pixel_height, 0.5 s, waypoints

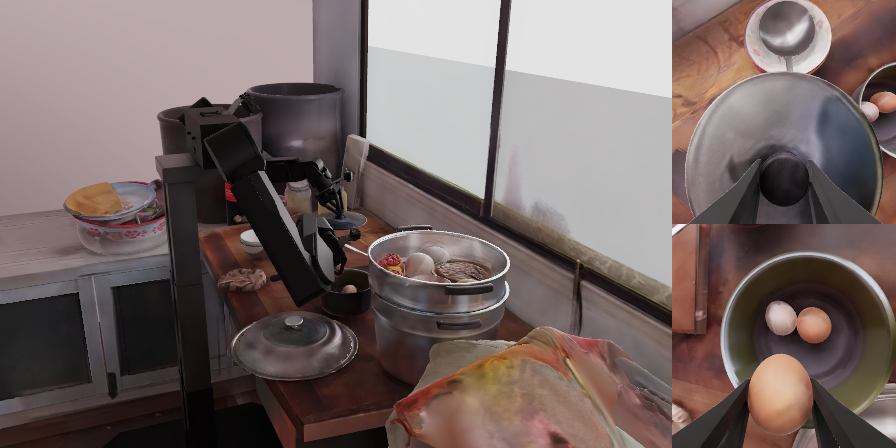R 0 781 1755, 25 87 43, 42 30 -85, 44. L 12 685 2011, 52 85 -11, -22 1 -97, 34. Camera 923, 0 34 94, 100 0 0

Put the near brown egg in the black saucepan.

R336270130503504503495 L339211237500500500496
